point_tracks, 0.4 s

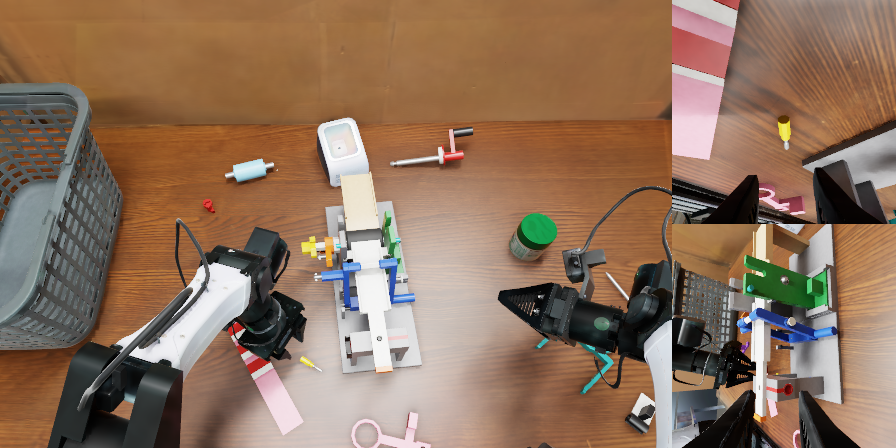R 259 114 694, -75 -18 63, 54 37 75, 26. L -76 208 795, 32 61 72, 54 -74 40, 31. Camera 866, -1 -48 -88
0: (599.9, 325.8, 0.618)
1: (506.0, 296.4, 0.677)
2: (514.3, 304.2, 0.711)
10: (261.1, 312.3, 0.708)
11: (300.0, 333.4, 0.805)
12: (282.9, 358.6, 0.785)

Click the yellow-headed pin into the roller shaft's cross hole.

0: (599.8, 325.7, 0.618)
1: (506.0, 296.3, 0.677)
2: (514.2, 304.1, 0.712)
10: (266.2, 317.9, 0.722)
11: (303.6, 337.3, 0.820)
12: (287.5, 362.0, 0.800)
